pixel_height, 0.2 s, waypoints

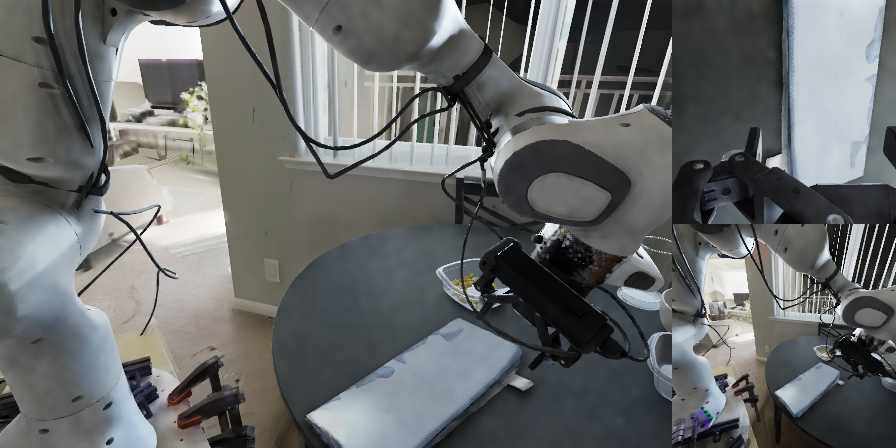R 242 394 461, -20 95 25, -58 -32 75, 85. Camera 594, 0 41 91, 100 0 0

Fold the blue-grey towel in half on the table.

R505341201499500500499
